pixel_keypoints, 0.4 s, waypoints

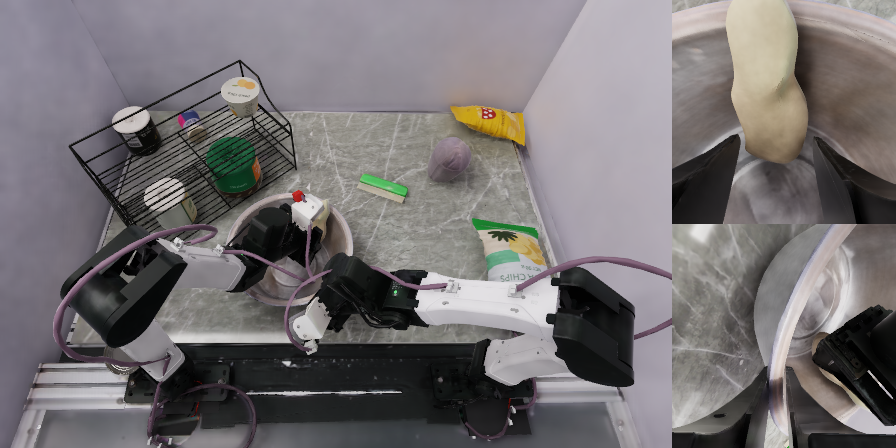R -23 135 803, -63 18 76, -53 -81 -24, 15. L -63 30 916, 55 -32 77, 77 55 -32, 61. Camera 861, 2 -51 -86

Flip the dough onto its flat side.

R528592500492605499485589501 L445528477484542498457510501
